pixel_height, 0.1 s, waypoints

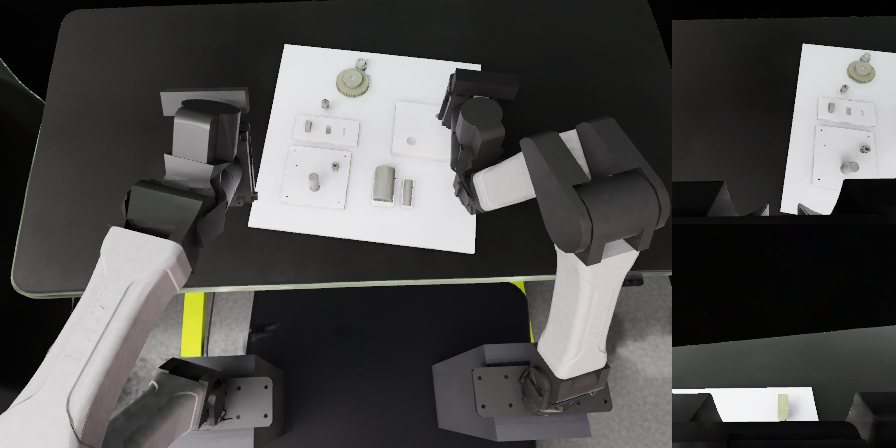R 226 741 525, 14 15 98, 99 0 -14, 35. L -146 625 297, -3 71 70, 100 2 3, 25. Camera 786, 0 94 35, 100 0 0

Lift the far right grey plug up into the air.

R460087031497497499499 L234180161499500500501
